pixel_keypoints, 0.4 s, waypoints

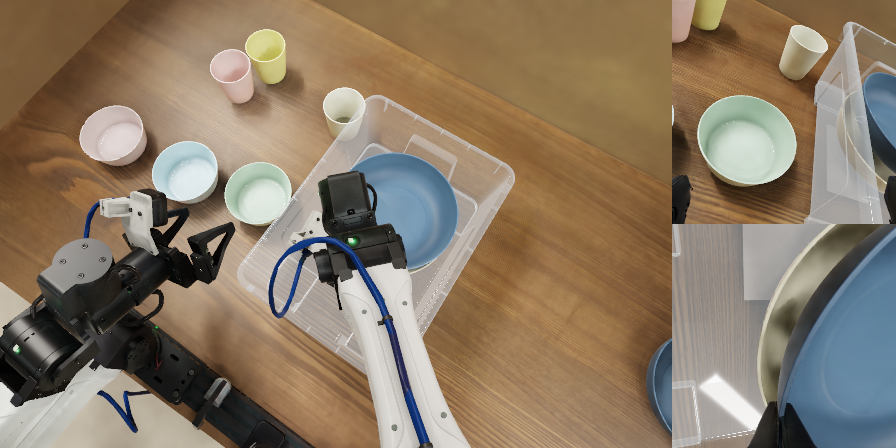R 48 58 666, 13 9 99, 48 -88 1, 3. L -192 -2 624, 53 -59 61, 83 23 -51, 95. Camera 755, -2 -32 -95

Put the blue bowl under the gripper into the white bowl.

R522564552526571542531557542 L301580500
